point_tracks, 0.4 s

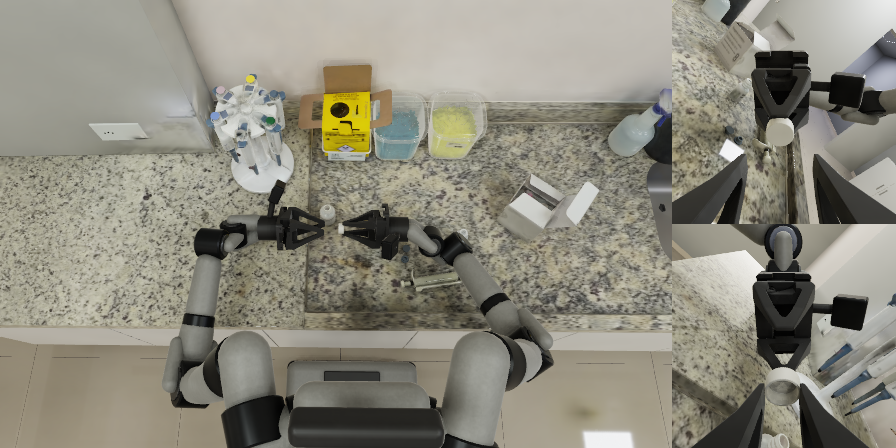R 26 10 1157, -100 -2 3, 0 -91 -42, 22. L -38 9 1156, 100 0 -2, -2 43 -90, 43. Camera 1242, -1 -35 -94
0: (401.1, 229.4, 1.154)
1: (347.4, 236.9, 1.166)
2: (347.7, 220.1, 1.148)
10: (265.9, 227.9, 1.158)
11: (318.6, 234.3, 1.128)
12: (319.9, 222.1, 1.184)

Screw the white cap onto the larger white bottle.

0: (401.1, 229.4, 1.154)
1: (347.5, 234.8, 1.164)
2: (347.6, 222.3, 1.151)
10: (281.9, 228.9, 1.160)
11: (334.9, 235.4, 1.129)
12: (335.4, 223.1, 1.186)
